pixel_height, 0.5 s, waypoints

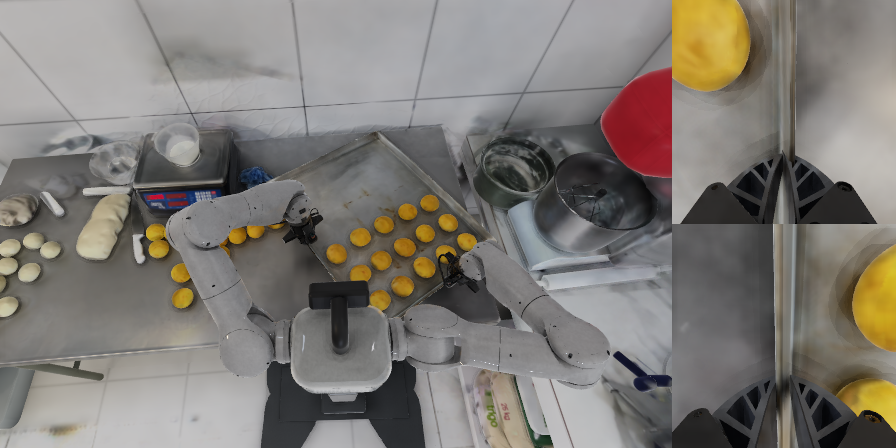R 377 1151 434, -4 98 17, -56 -16 81, 8. L -129 1112 549, 7 100 -5, -81 3 -58, 8. Camera 1200, -2 87 49, 100 2 0

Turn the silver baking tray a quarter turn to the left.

R483255083508468483492 L331265107498466495492
